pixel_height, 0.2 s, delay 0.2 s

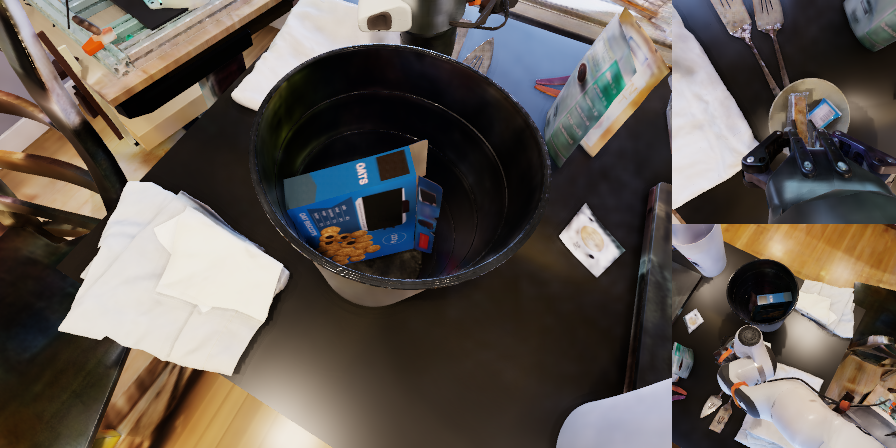R 156 453 448, 20 98 4, 62 -10 -78, 22. Camera 537, 1 89 45, 100 -2 0

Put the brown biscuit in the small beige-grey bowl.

R433113086497499495498
